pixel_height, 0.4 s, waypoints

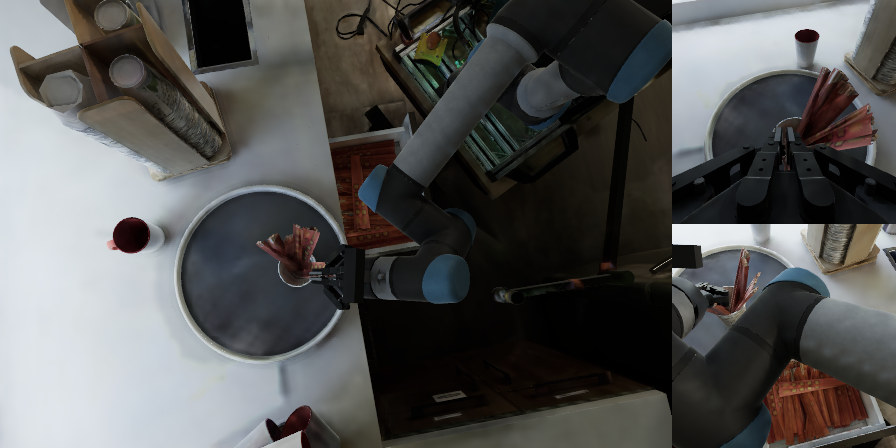R -32 841 -19, -75 66 0, 5 5 100, 4. Camera 1095, 0 99 10, 100 0 0

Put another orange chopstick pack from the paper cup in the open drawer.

R343275410500500499496
